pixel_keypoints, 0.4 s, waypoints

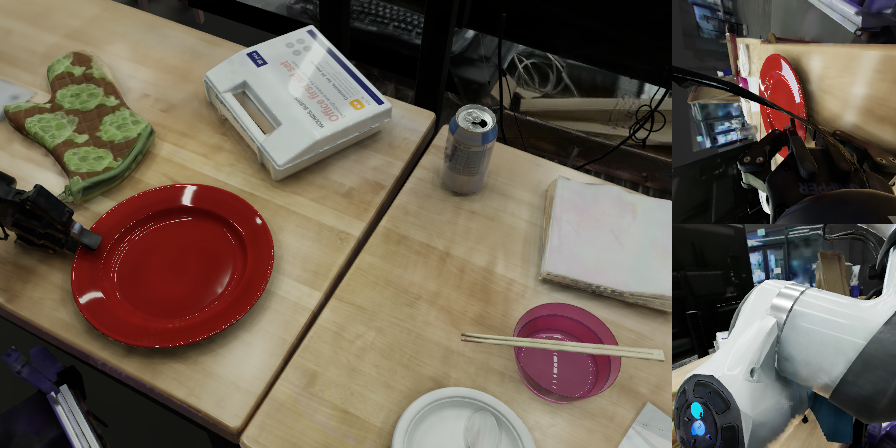R -327 28 866, 85 46 26, -48 45 76, 27. Camera 719, 0 -62 -78

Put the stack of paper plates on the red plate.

R145451488234505492229527488
